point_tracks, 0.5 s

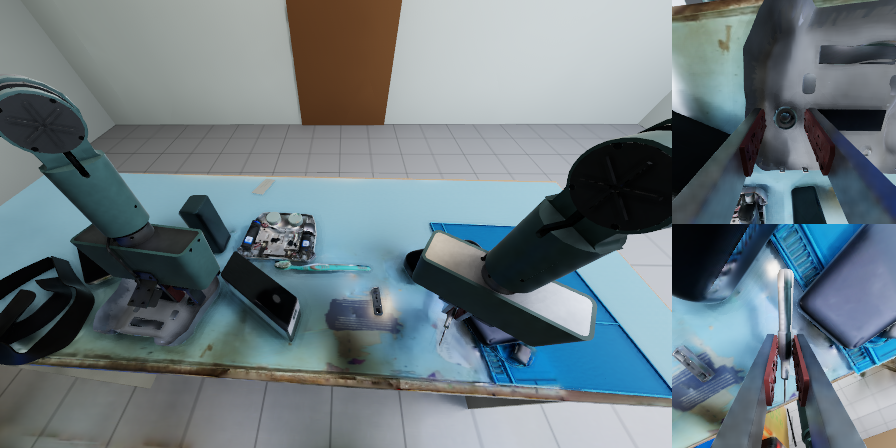R 182 132 351, 9 55 83, 82 43 -37, 10. L -247 120 381, 1 74 68, -99 -10 12, 29. Base. Camera 403, -2 -65 -76
0: (491.0, 284.0, 0.252)
1: (444.4, 304.5, 0.357)
2: (464.3, 315.7, 0.346)
10: (147.2, 247.8, 0.300)
11: (174.5, 293.8, 0.384)
12: (201.3, 298.0, 0.378)
base: (0.000, 0.000, 0.000)

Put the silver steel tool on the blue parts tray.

0: (510.2, 269.2, 0.232)
1: (458.7, 298.2, 0.335)
2: (473.1, 305.7, 0.328)
10: (134.6, 233.3, 0.278)
11: (166.8, 285.6, 0.361)
12: (194.0, 290.0, 0.355)
base: (0.000, 0.000, 0.001)
